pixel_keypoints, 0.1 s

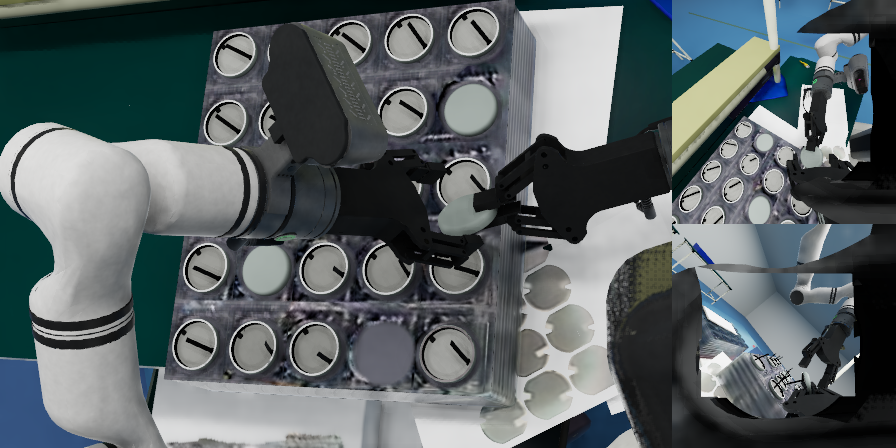R 121 -12 822, -91 26 33, -39 -79 -47, 9. L 84 -12 805, 73 4 69, 36 83 -43, 61. Camera 902, -40 -28 -87

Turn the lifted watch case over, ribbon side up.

R806414502658494495650457510 L491462494628544493583408495
